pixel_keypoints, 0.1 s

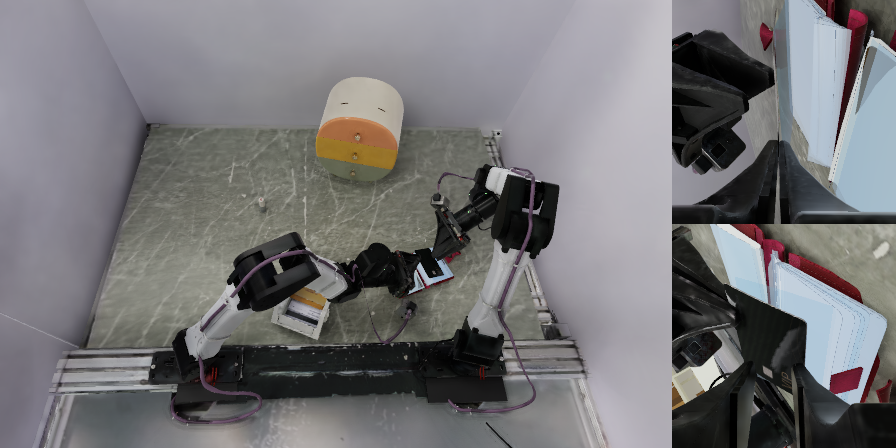R 263 77 1006, -77 55 32, 53 28 80, 24. L 211 95 995, 91 0 42, -34 59 73, 0. Camera 938, 4 -51 -86

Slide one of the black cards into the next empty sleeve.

R640503497597538504601541498 L542555496581555491584550496
